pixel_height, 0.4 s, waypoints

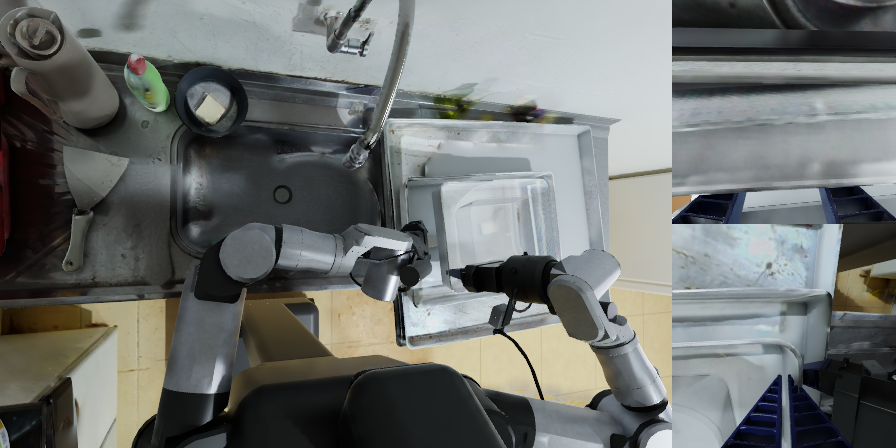R 522 747 -94, -20 97 -10, -97 -21 -8, 8. L 504 819 -32, 68 73 9, -13 0 99, 58. Camera 897, 31 95 2, 95 -31 0

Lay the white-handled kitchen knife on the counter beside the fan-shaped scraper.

R452273155500500502492 L427244060500500500500
